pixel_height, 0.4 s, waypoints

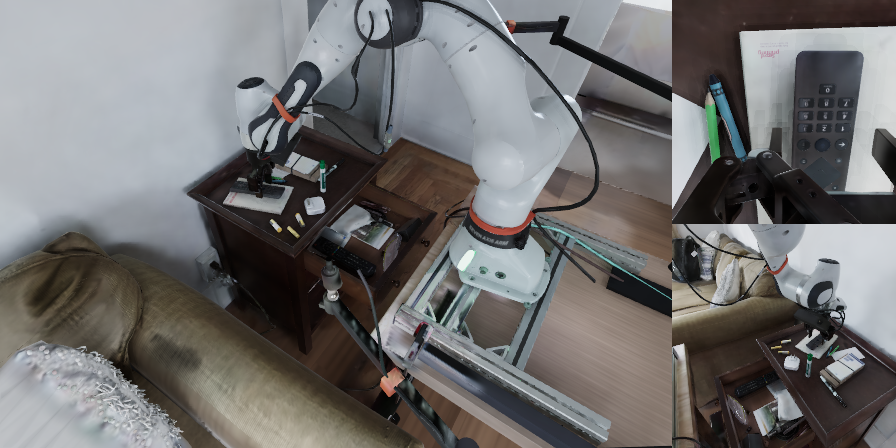R -222 812 916, -3 100 -3, -28 -3 -96, 68. Camera 1090, 0 73 69, 100 0 0

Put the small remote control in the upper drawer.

R263190266504500498501
